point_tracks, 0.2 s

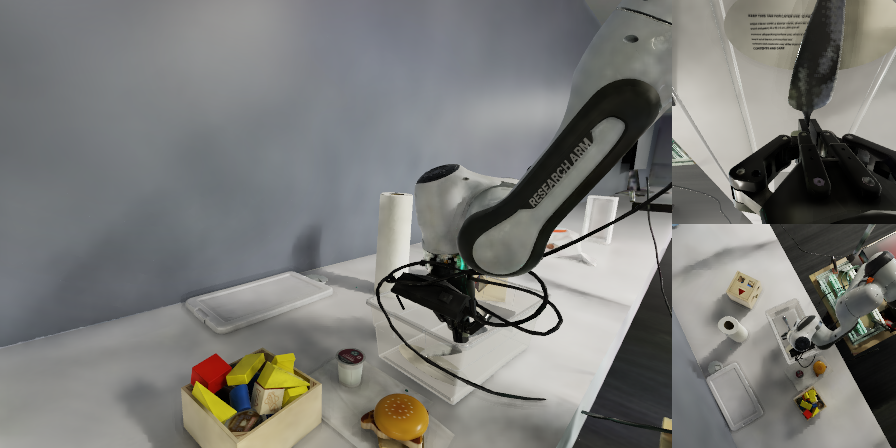R 249 224 648, 26 88 39, -62 -16 77, 9. Camera 359, 3 -98 -19
0: (453.7, 287.8, 0.601)
1: (467.9, 339.6, 0.637)
2: (454.5, 333.4, 0.659)

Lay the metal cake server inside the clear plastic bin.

0: (452.8, 288.1, 0.602)
1: (464.6, 339.1, 0.641)
2: (455.3, 334.7, 0.656)
